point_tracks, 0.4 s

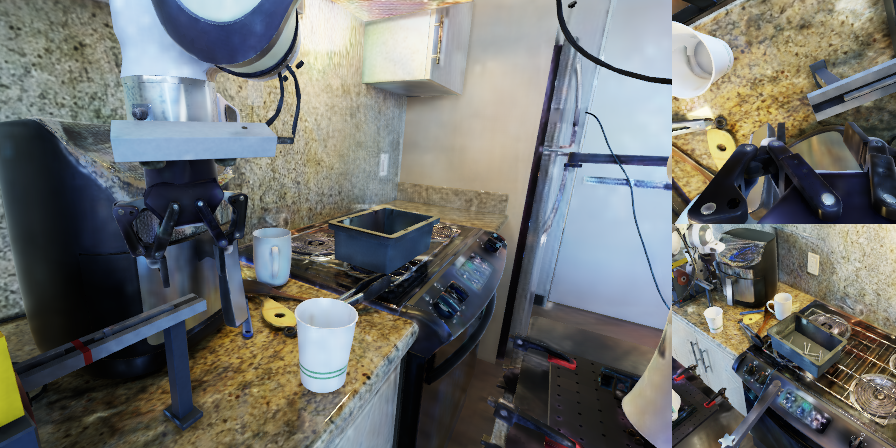R -175 60 403, -1 96 29, -85 14 -50, 56. Camera 319, 3 -97 -25
0: (182.6, 175.9, 0.369)
1: (225.7, 266.5, 0.422)
2: (160.2, 279.7, 0.384)

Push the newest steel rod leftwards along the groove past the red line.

0: (207.0, 180.3, 0.382)
1: (242.1, 262.4, 0.449)
2: (193.3, 284.8, 0.389)
